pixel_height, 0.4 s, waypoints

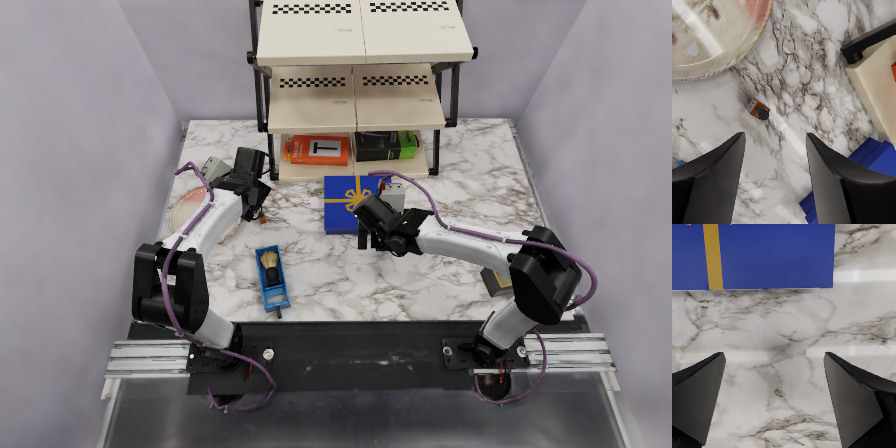R 118 850 454, -1 79 62, 100 0 1, 79. L -219 813 546, -29 78 56, 53 -35 77, 48. Camera 929, 0 86 51, 100 0 0

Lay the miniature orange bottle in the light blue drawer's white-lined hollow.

R382239079500499500501 L254205107467457437501
